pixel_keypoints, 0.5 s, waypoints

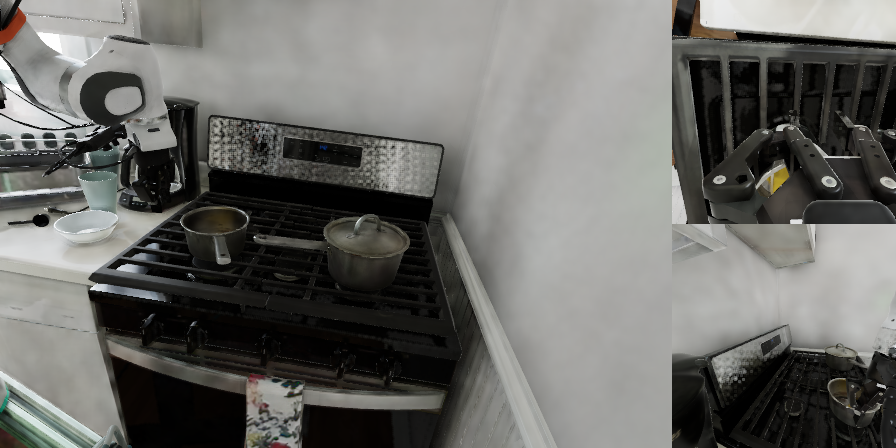R -406 -50 825, -14 79 60, 11 -59 80, 39. Camera 480, 10 -90 -41

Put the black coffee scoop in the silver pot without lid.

R227415536243488555258460549
